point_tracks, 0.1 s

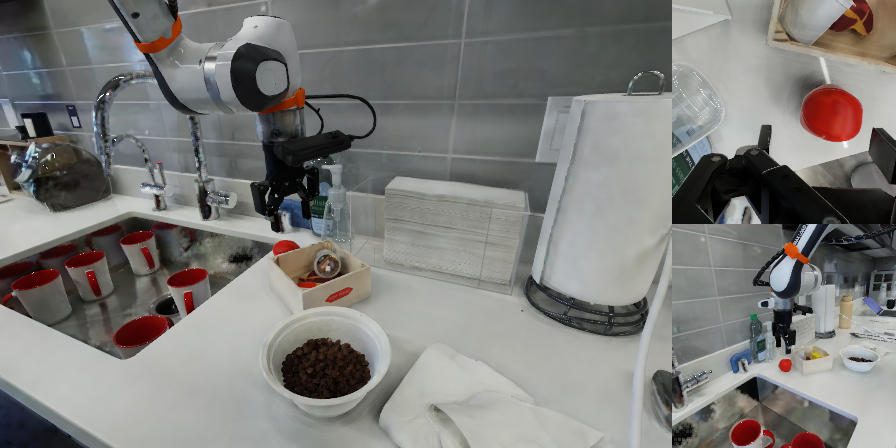R -88 -3 662, 5 90 44, -71 34 -61, 72. Camera 353, -3 -92 -40
0: (284.8, 163.8, 0.609)
1: (309.5, 215.2, 0.690)
2: (272.7, 230.8, 0.634)

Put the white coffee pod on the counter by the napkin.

0: (292.4, 164.8, 0.561)
1: (322.1, 220.9, 0.632)
2: (283.3, 235.5, 0.595)
